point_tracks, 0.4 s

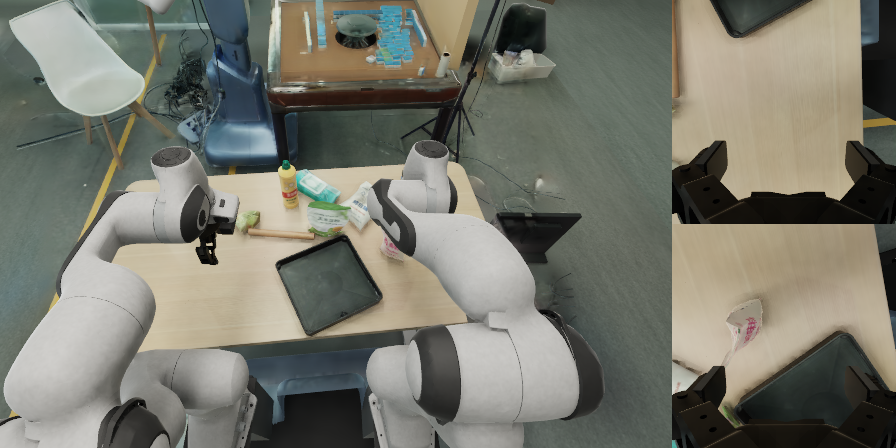R 192 24 1013, -2 55 83, -18 82 -55, 85. L -308 58 923, -2 56 83, -1 83 -56, 85. Camera 1111, 2 -56 -83
0: (411.5, 207.5, 0.913)
1: (404.6, 217.6, 1.041)
2: (401.7, 248.1, 0.984)
10: (204.2, 220.2, 0.824)
11: (213.4, 264.5, 0.894)
12: (221.4, 229.6, 0.952)

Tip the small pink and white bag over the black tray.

0: (406.0, 201.5, 0.979)
1: (402.9, 212.9, 1.106)
2: (394.0, 239.6, 1.049)
